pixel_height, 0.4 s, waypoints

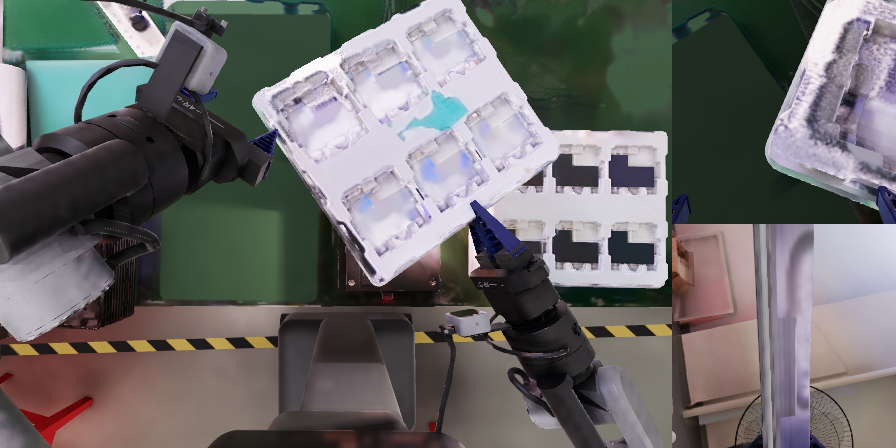R 171 518 31, -56 -1 83, 17 -98 10, 16. L -118 463 142, 34 77 53, 84 0 -54, 85. Camera 821, -1 100 2, 100 1 0

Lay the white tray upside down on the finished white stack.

R556217308481522542484 L232113357501498499501
